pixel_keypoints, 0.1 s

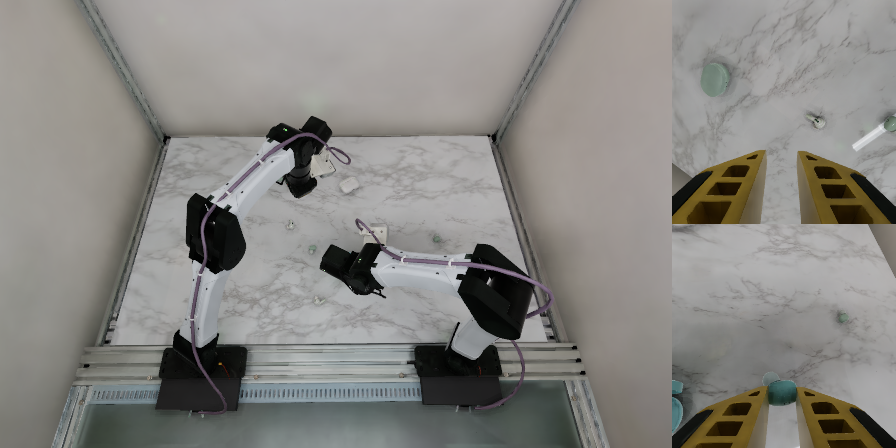R 123 80 941, 35 -22 91, 93 -1 -36, 19. L -103 -100 987, -12 24 96, 51 85 -15, 21. Camera 951, 1 -51 -86

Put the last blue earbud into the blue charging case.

R523562486528550490540546494 L462419498465452499459437498
